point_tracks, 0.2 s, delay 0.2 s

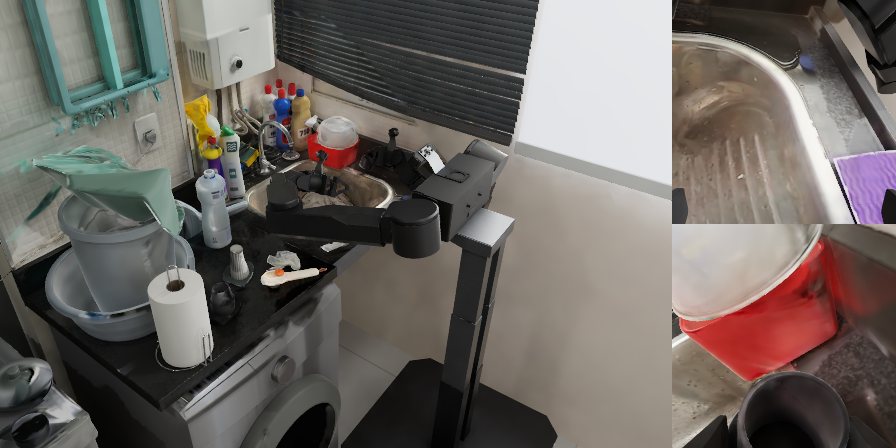R 137 -251 2173, -60 -17 78, 79 8 61, 48. L 9 -129 1971, 80 6 60, 57 24 -78, 84. Camera 1097, 0 -83 -56
0: (395.2, 158.5, 2.079)
1: (366.2, 154.4, 2.153)
2: (380.1, 157.1, 2.194)
10: (308.9, 181.6, 1.899)
11: (347.8, 188.2, 1.930)
12: (329.8, 182.4, 2.012)

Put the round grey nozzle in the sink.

0: (401.6, 167.2, 1.996)
1: (372.6, 165.2, 2.071)
2: (376.9, 167.5, 2.088)
10: (308.9, 181.5, 1.899)
11: (347.9, 188.3, 1.930)
12: (329.7, 182.3, 2.012)
